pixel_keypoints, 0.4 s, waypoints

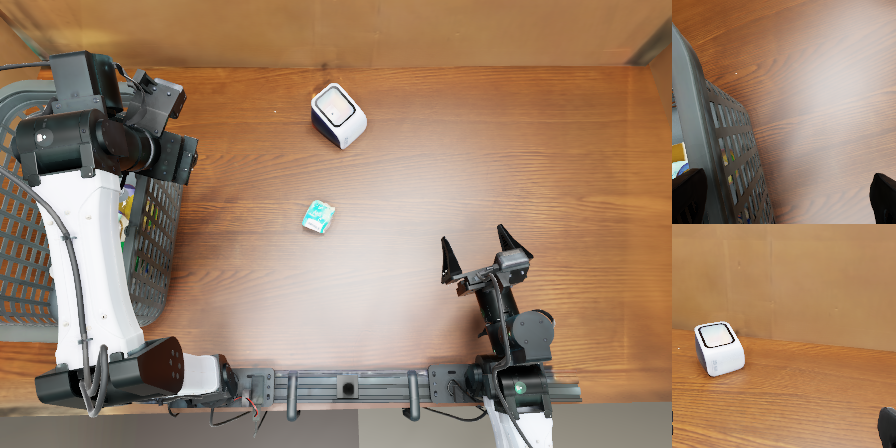R 239 23 730, -21 -92 32, 98 -20 7, 98. L -261 -115 657, 3 -14 99, 96 28 1, 76. Camera 896, 0 -33 -95

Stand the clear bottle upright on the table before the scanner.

R660621500604531500669510500 L202394435289398447227380443
